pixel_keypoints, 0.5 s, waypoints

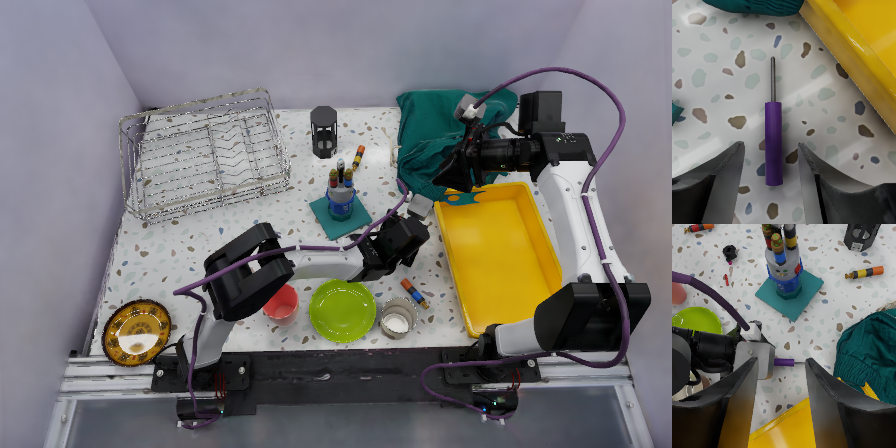R 199 -102 833, -82 -7 56, 42 -74 53, 39. L 154 41 1013, 39 -32 86, 87 42 -24, 41. Camera 961, 0 -49 -87

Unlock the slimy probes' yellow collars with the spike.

R673419491602431481609396476 L552552505576529506556515504
